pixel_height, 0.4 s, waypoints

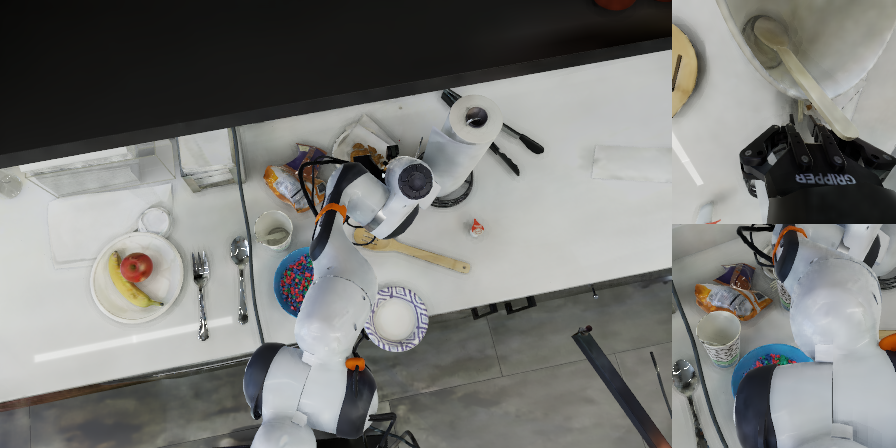R 135 1228 480, -4 91 42, -14 -42 90, 30. Camera 1265, 0 96 27, 100 0 0

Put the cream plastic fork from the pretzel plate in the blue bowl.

R390171026498499500501
